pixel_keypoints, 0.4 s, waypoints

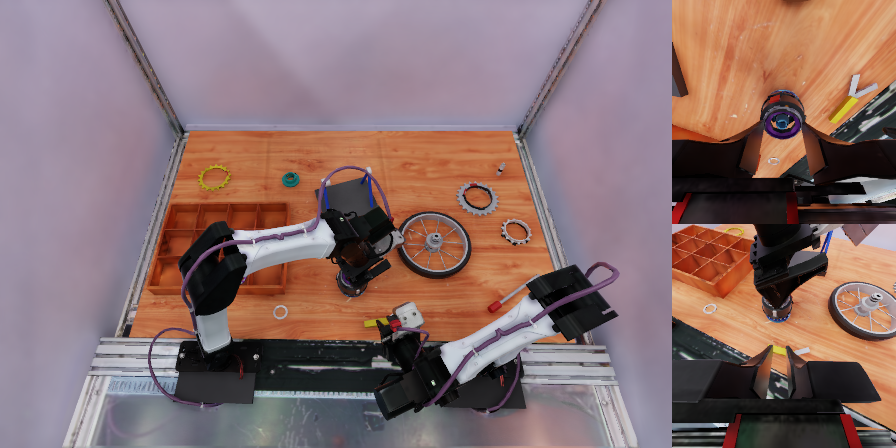R 109 219 849, -39 -61 69, 91 -38 18, 22. L 46 122 933, 28 34 90, 51 74 -44, 62. Camera 936, -2 -51 -86

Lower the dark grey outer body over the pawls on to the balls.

R576713500541649501555639499 L506556507522584516514565496
